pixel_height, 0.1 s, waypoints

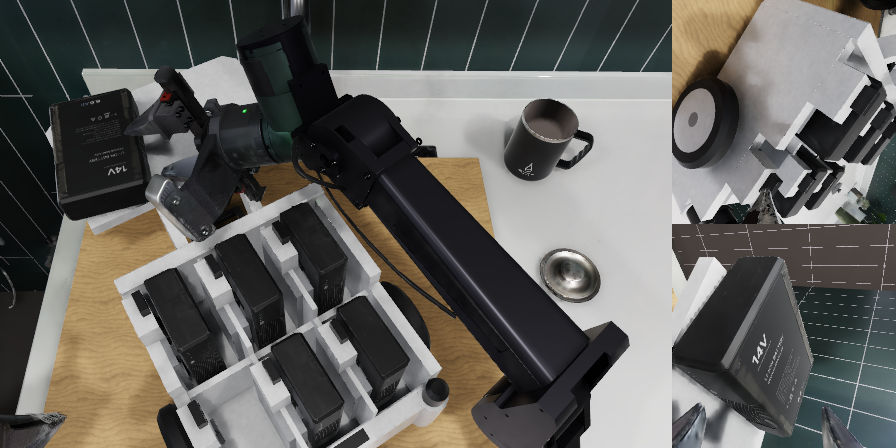R -165 465 363, -88 44 16, -42 -90 15, 59. L -224 511 105, 42 73 54, 14 -64 76, 0. Camera 753, 3 86 52, 100 -4 0

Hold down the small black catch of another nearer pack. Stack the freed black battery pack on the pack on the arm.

R186178268482506492499 L050424242500500500500
